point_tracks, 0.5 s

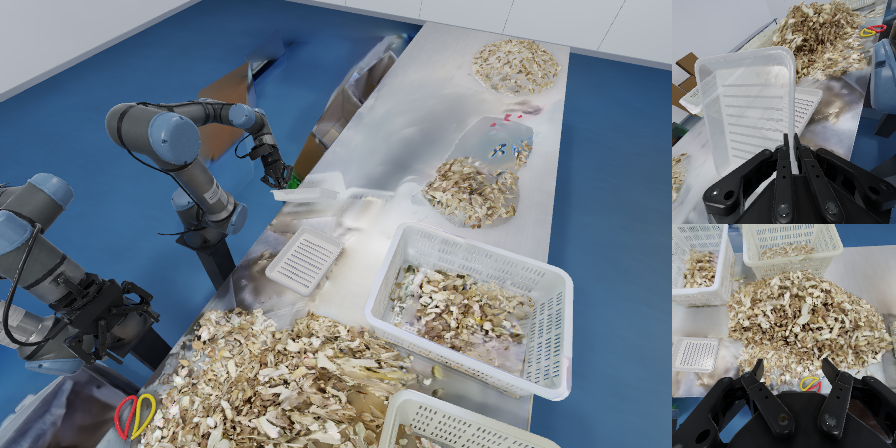R -388 232 697, 42 72 55, -45 69 -56, 87. L -189 -115 1287, 36 93 -7, -90 37 24, 9. Camera 1102, 0 -64 -77
0: (90.9, 305.3, 0.631)
1: (159.5, 318.3, 0.727)
2: (118.0, 366.2, 0.667)
10: (272.8, 162.5, 1.296)
11: (280.7, 194.2, 1.291)
12: (287.6, 191.1, 1.284)

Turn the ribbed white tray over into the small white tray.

10: (265.5, 194.5, 1.194)
11: (279.9, 223.8, 1.249)
12: (283.9, 223.3, 1.237)
